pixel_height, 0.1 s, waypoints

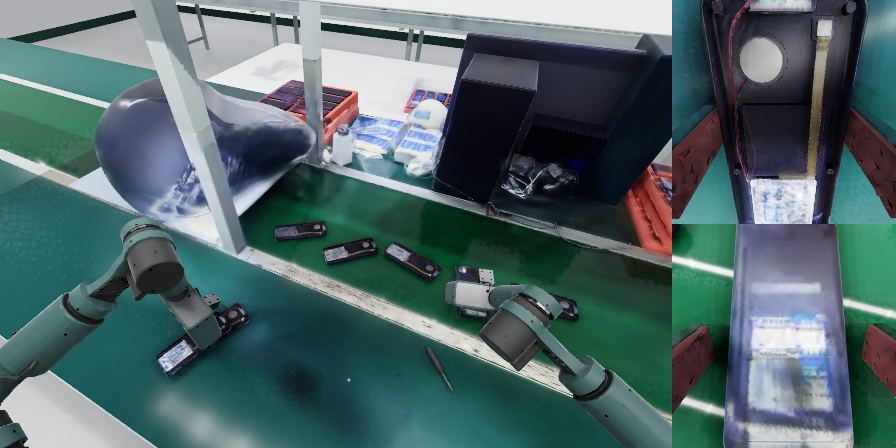R 303 604 396, 10 82 56, 99 0 -17, 68. L -264 595 304, 0 100 0, 73 0 -69, 55. Base. Camera 620, 0 69 72, 100 0 0

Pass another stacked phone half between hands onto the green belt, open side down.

R473297016499500500499 L202333025500500500459 B500500500
